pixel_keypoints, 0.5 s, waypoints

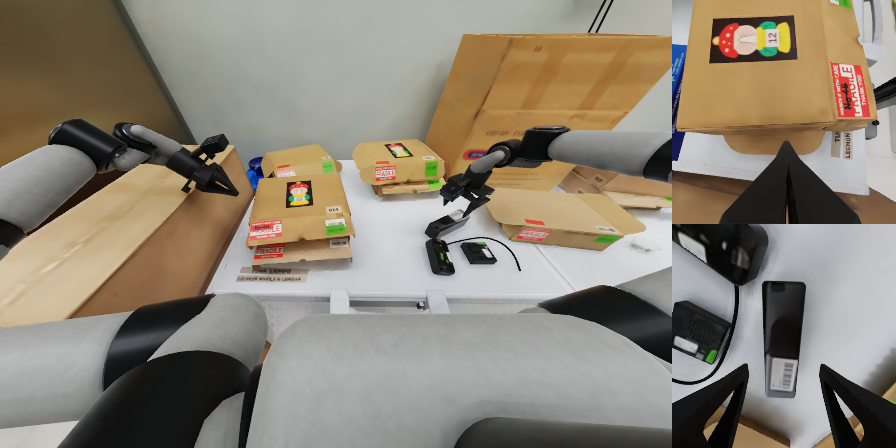R 375 -49 589, -4 72 69, -50 -62 61, 65. L -265 -82 488, 63 48 60, 10 72 -68, 0. Base. Camera 488, 0 -70 -72

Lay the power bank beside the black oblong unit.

R634446558627506549603480555 L347406500398457500400450500 B500500500
